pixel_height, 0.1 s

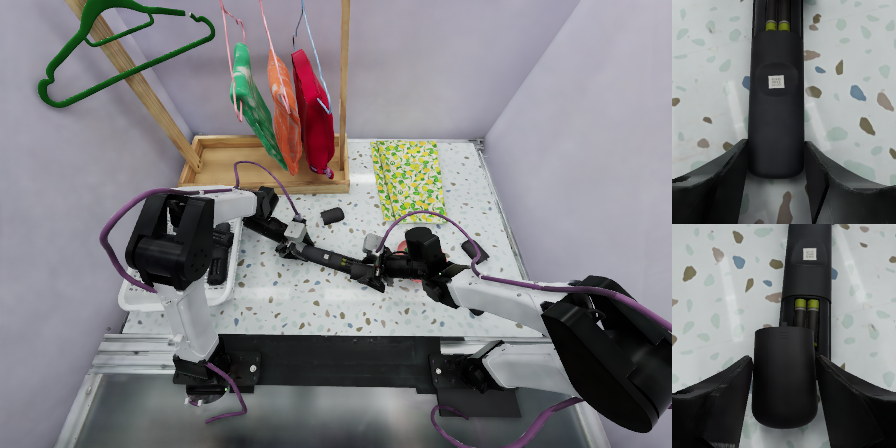R 77 657 207, -85 48 19, 24 3 97, 50. L -80 683 274, 85 44 -28, -30 -2 -95, 46. Camera 703, 0 88 47, 100 0 0

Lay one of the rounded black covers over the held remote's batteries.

R358260063510508506459 L308251021500500500454
